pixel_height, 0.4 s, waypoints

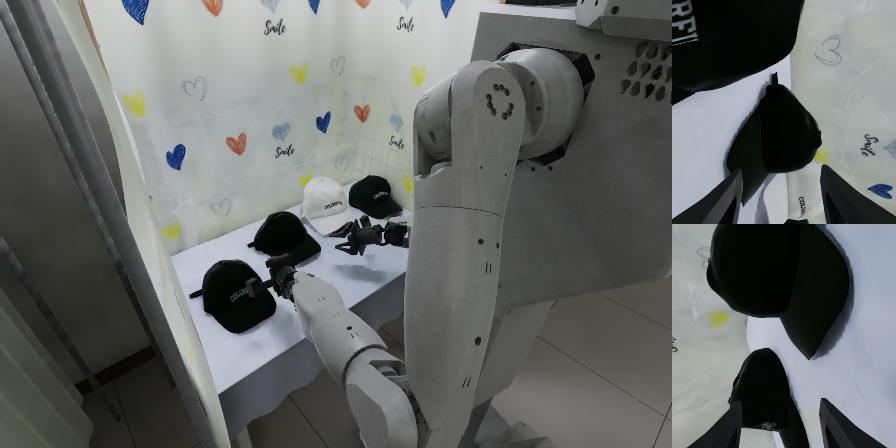R -3 718 949, -88 37 28, 36 93 -11, 49. L -181 690 787, -49 34 80, -18 -94 29, 48. Base. Camera 826, 0 56 83, 100 0 0

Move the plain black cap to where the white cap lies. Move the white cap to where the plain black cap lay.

done
